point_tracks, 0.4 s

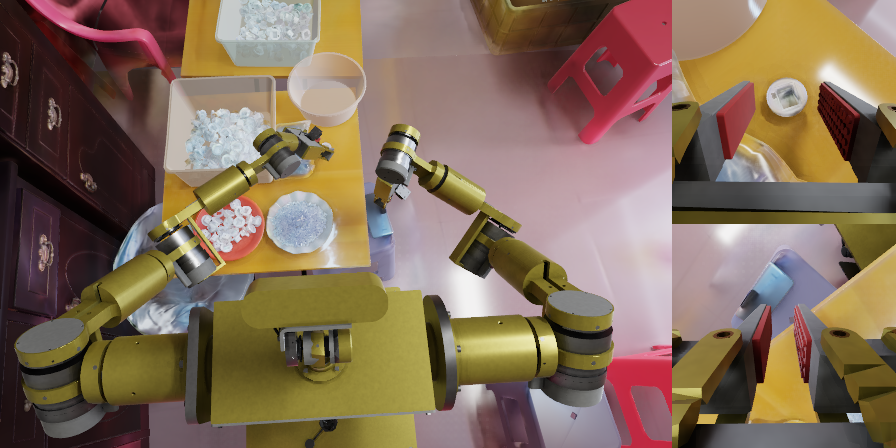R 135 -65 1265, -1 32 95, -59 76 -26, 16. L -38 -235 1403, 36 -12 92, 75 62 -21, 47. Camera 1286, 0 -33 -94
0: (390.9, 182.2, 1.151)
1: (389.3, 195.1, 1.270)
2: (381.8, 205.1, 1.260)
10: (306.6, 144.3, 1.292)
11: (331.6, 152.4, 1.396)
12: (315.1, 139.5, 1.410)

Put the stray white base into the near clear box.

0: (390.9, 182.3, 1.152)
1: (389.5, 195.0, 1.270)
2: (381.7, 205.4, 1.260)
10: (309.1, 144.5, 1.306)
11: (333.7, 152.6, 1.410)
12: (317.4, 139.7, 1.424)
